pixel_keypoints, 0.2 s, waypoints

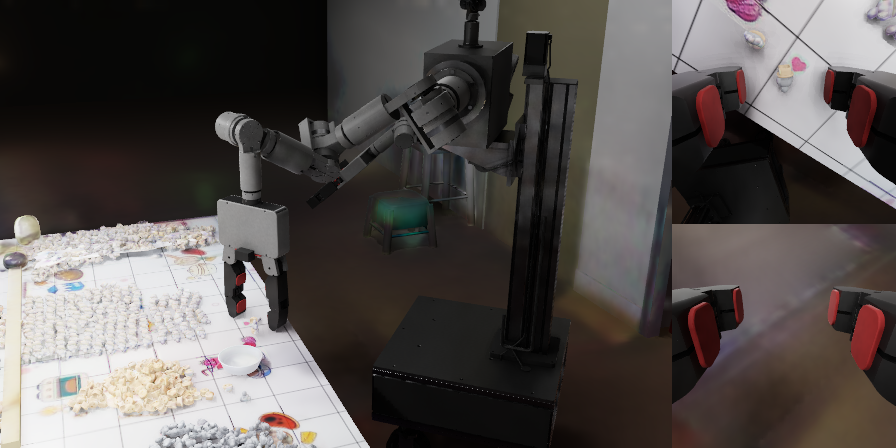R -66 -101 2888, -68 54 50, 35 -36 86, 106. L -190 221 1840, 0 94 34, -81 -20 56, 106. Base. Head 52 37. Camera 855, 0 -94 -34

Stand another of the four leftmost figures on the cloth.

R504434500 L420568500403627499440646501 E499500
